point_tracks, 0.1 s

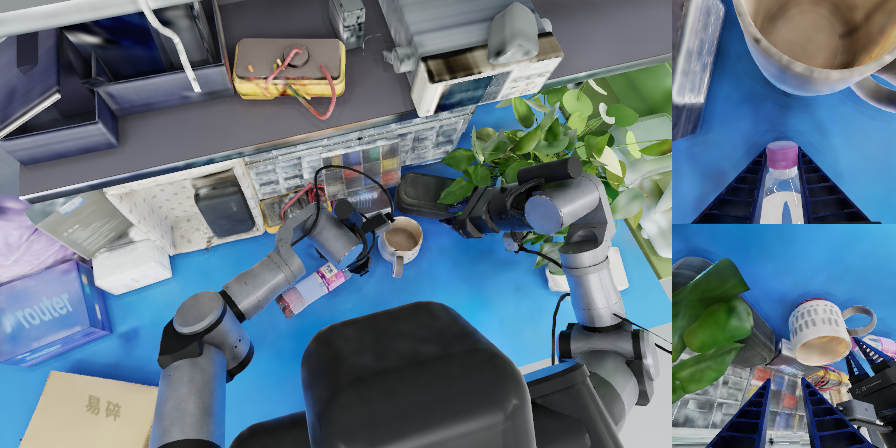R 244 -17 936, -39 10 92, -58 75 -33, 32. L 53 81 1043, 29 20 94, 55 77 -33, 30. Camera 1021, 0 -39 -92
0: (486.0, 208.9, 0.826)
1: (453.0, 207.6, 0.944)
2: (441.5, 225.1, 0.928)
10: (344.7, 250.1, 0.930)
11: (363.7, 265.3, 1.035)
12: (352.1, 249.1, 1.051)

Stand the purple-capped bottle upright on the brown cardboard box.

0: (486.0, 208.8, 0.826)
1: (453.0, 207.6, 0.945)
2: (441.4, 225.1, 0.928)
10: (341.4, 247.3, 0.901)
11: (361.0, 262.7, 1.005)
12: (349.8, 246.9, 1.021)
